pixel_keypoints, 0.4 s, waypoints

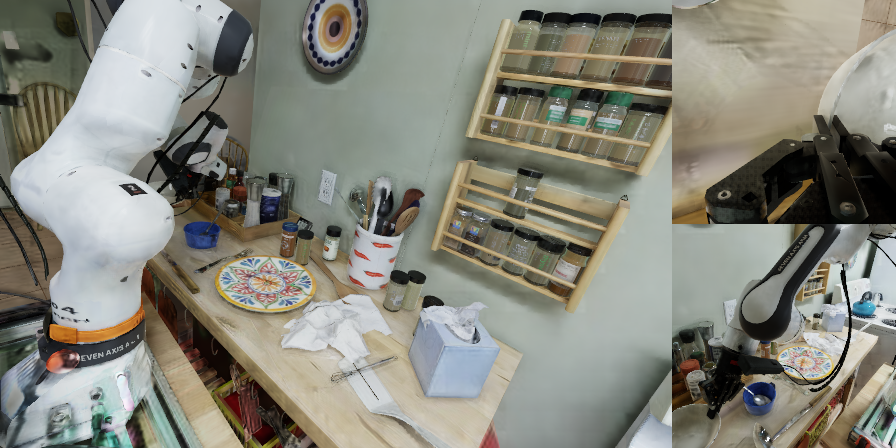R -524 -90 1096, -58 57 58, -57 -79 20, 6. Camera 521, 18 -91 -37

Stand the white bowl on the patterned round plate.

R387437401373478407370471406
